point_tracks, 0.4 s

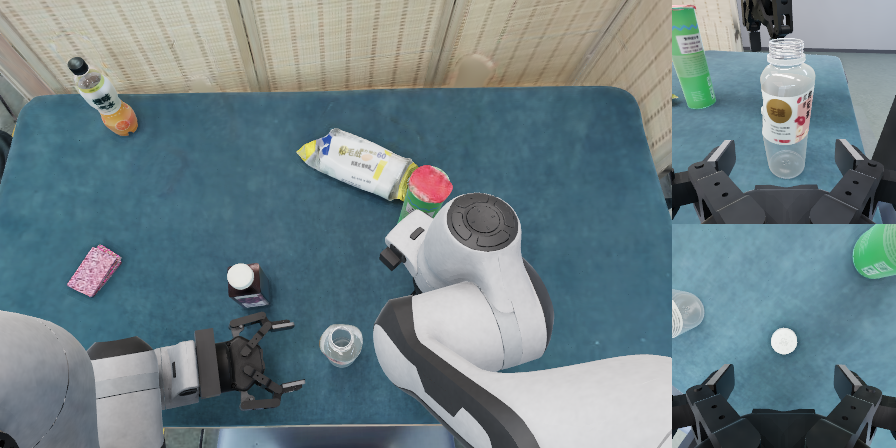R 148 123 753, 1 39 92, 73 -64 26, 85. L -67 212 749, 93 -7 36, 22 90 -38, 85. Camera 875, -2 -39 -92
0: (440.4, 278.7, 0.642)
1: (403.9, 320.9, 0.740)
2: (447.2, 277.6, 0.766)
10: (220.0, 367.6, 0.705)
11: (301.1, 386.9, 0.729)
12: (289.1, 322.2, 0.769)

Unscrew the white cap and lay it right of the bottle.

0: (438.7, 278.3, 0.642)
1: (402.8, 320.8, 0.740)
2: (446.5, 277.8, 0.766)
10: (219.4, 367.7, 0.703)
11: (300.8, 387.3, 0.726)
12: (289.1, 322.6, 0.766)
